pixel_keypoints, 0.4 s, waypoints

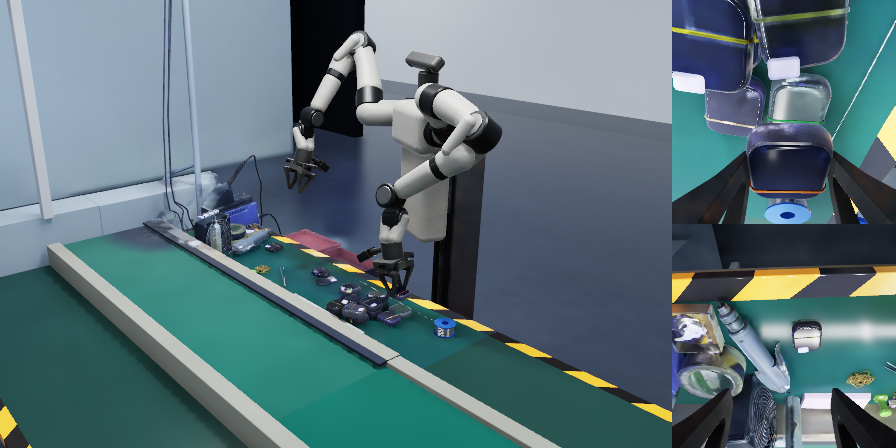R -136 -122 2256, -24 96 15, 63 27 -73, 56. L 162 173 1764, 14 97 21, 65 -25 72, 44. Camera 842, 0 -94 -34

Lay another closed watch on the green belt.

R468396499453443501468451498 L556533500565595492560598509
